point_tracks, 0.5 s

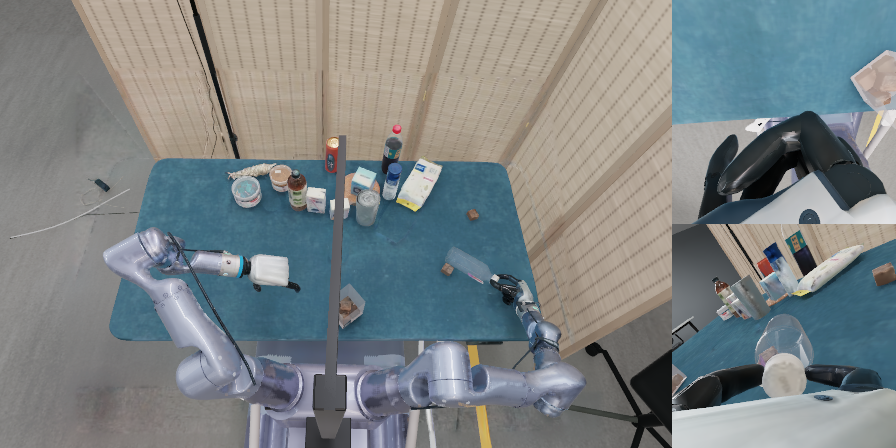R 507 179 1316, -70 -56 44, 64 -22 74, 31, tips -10 97 112, -24 125 139, -27 79 86, -39 82 70, -56 79 65. L -166 184 1160, 2 69 72, 100 3 -5, 96, tips 14 75 133, 26 159 138, 30 80 88, 41 82 68, 57 79 64. Camera 1289, 2 -50 -87
0: (527.4, 303.7, 1.263)
1: (490.8, 282.1, 1.297)
2: (496.5, 277.0, 1.335)
3: (-0.010, 0.097, 0.112)
4: (-0.024, 0.125, 0.139)
5: (-0.027, 0.079, 0.086)
6: (-0.039, 0.082, 0.070)
7: (-0.056, 0.079, 0.065)
10: (272.0, 262.5, 1.074)
11: (297.7, 289.6, 1.158)
12: (257.3, 288.3, 1.163)
13: (0.014, 0.075, 0.133)
14: (0.026, 0.159, 0.138)
15: (0.030, 0.080, 0.088)
16: (0.041, 0.082, 0.068)
17: (0.057, 0.079, 0.064)

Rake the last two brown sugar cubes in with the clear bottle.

0: (534.3, 299.2, 1.236)
1: (498.4, 275.7, 1.282)
2: (500.6, 273.8, 1.296)
3: (-0.010, 0.097, 0.113)
4: (-0.024, 0.124, 0.139)
10: (272.0, 262.5, 1.074)
11: (298.7, 289.7, 1.157)
12: (256.4, 288.2, 1.163)
13: (0.014, 0.076, 0.133)
